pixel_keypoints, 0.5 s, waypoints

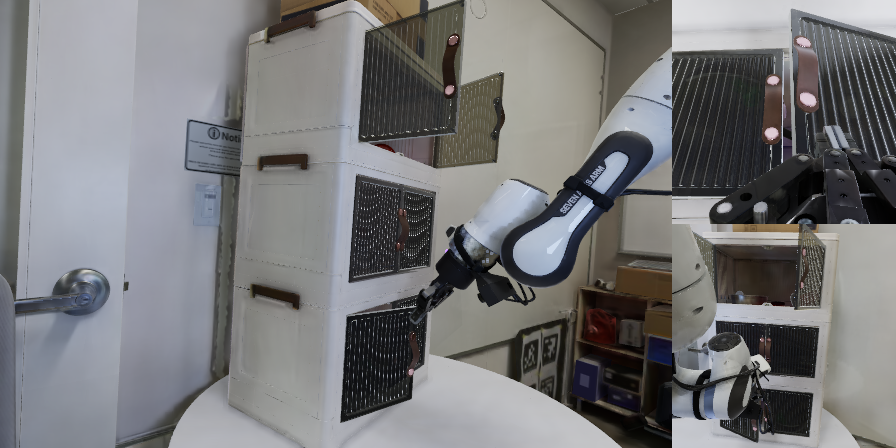R 169 196 785, -50 78 38, -62 -3 -78, 0. Camera 440, 6 -100 -2

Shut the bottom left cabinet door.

R597577541564633539560634540
